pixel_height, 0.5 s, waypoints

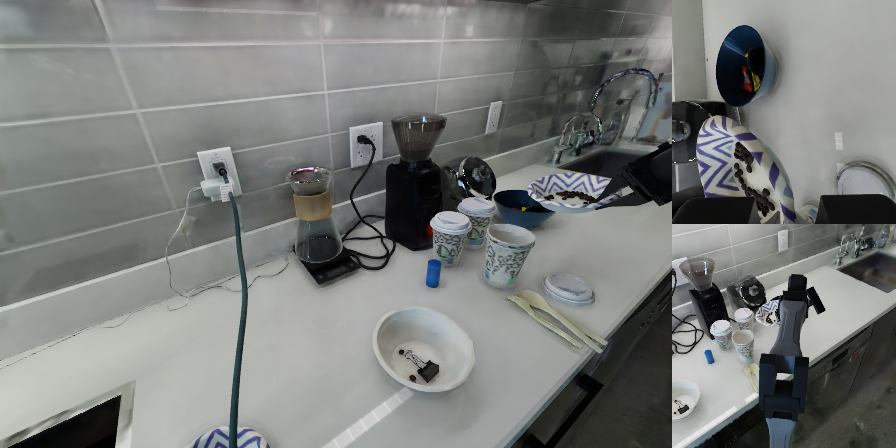R 489 244 474, 3 74 67, 36 62 -70, 9. Camera 433, -3 47 88, 100 7 0

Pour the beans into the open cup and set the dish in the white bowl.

R596198210500481463491
